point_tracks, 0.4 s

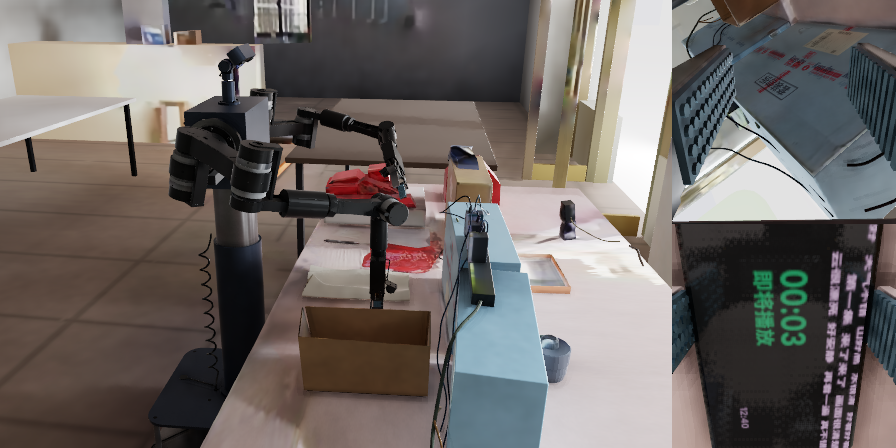R 113 273 1707, 0 94 35, -10 35 -93, 69. L 207 -112 1997, 6 70 -71, 45 62 65, 49. Camera 852, 0 -94 -34
0: (377.7, 283.2, 1.665)
1: (377.3, 314.3, 1.748)
2: (376.1, 330.3, 1.665)
10: (394.7, 166.4, 2.082)
11: (403.5, 196.6, 2.020)
12: (395.5, 182.8, 1.975)

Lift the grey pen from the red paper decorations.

0: (377.8, 281.6, 1.663)
1: (377.6, 311.6, 1.753)
2: (376.0, 330.1, 1.656)
10: (395.1, 167.1, 2.082)
11: (403.9, 197.5, 2.020)
12: (395.7, 183.4, 1.975)
